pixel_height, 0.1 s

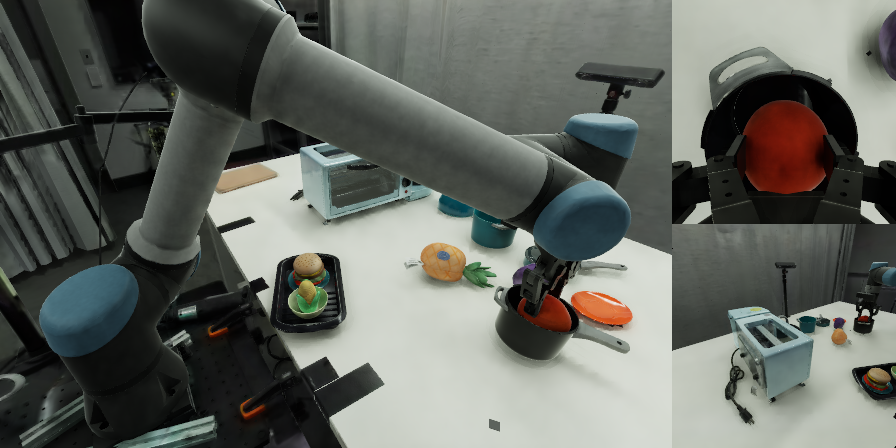R 335 411 425, 1 100 0, 85 -1 53, 51. Camera 512, -2 50 87, 100 5 0

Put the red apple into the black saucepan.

R540307086500500501477
